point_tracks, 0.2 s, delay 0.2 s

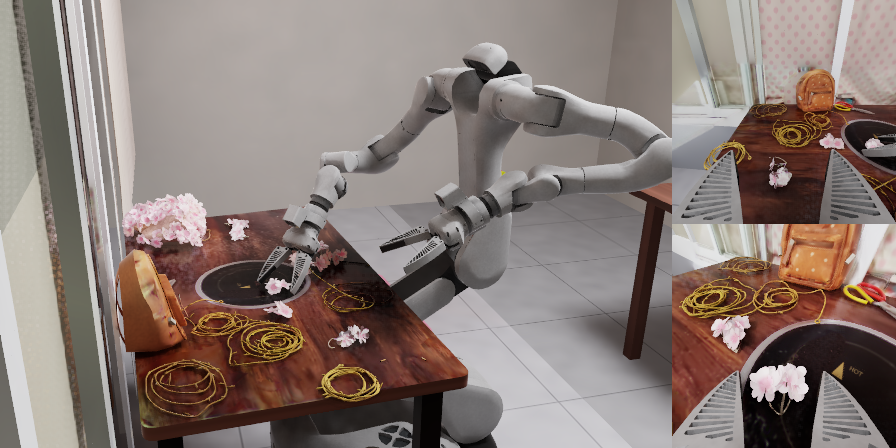R -157 161 1885, -43 84 -33, -81 -20 55, 102. L 137 78 1625, -87 47 -17, -34 -32 88, 119. Camera 821, 0 -94 -34
0: (297.6, 246.0, 1.925)
1: (295.1, 289.9, 1.852)
2: (260.2, 278.6, 1.918)
10: (439.6, 233.2, 1.645)
11: (383.5, 247.5, 1.687)
12: (408.8, 269.3, 1.564)

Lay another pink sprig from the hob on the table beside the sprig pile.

0: (297.6, 246.4, 1.925)
1: (282.4, 286.1, 1.874)
2: (271.7, 282.6, 1.894)
